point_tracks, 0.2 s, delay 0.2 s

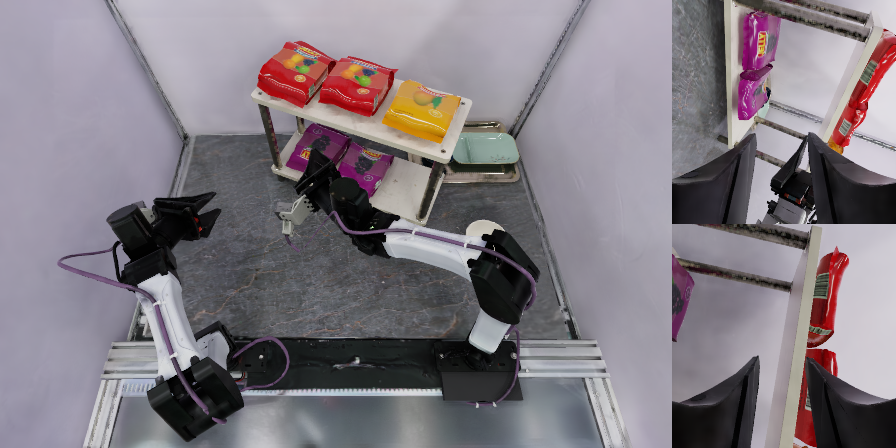R -47 -146 844, -58 -65 49, -23 -44 -86, 39. L -285 -44 840, 25 -60 76, -5 -79 -61, 40. Camera 973, -3 -50 -87
0: (346.7, 192.0, 0.785)
1: (318.9, 167.6, 0.869)
2: (311.6, 152.2, 0.818)
10: (180.5, 237.8, 0.749)
11: (207.2, 193.4, 0.821)
12: (214.0, 215.0, 0.858)

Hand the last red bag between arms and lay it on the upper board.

0: (347.0, 188.5, 0.772)
1: (317.5, 161.6, 0.851)
2: (311.0, 146.2, 0.797)
10: (180.5, 237.8, 0.749)
11: (207.2, 193.4, 0.821)
12: (214.1, 215.1, 0.858)
